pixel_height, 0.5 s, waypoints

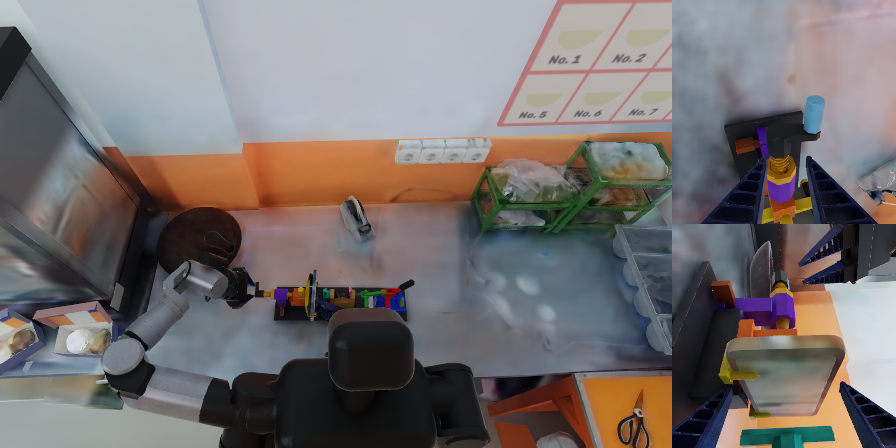R -50 1224 435, -86 -1 50, 2 -100 0, 87. L -268 1181 474, 23 94 26, 2 -27 96, 33. Camera 1320, 1 85 53, 100 -1 0

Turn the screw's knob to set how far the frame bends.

R341319115505497496499 L244283145498499499499
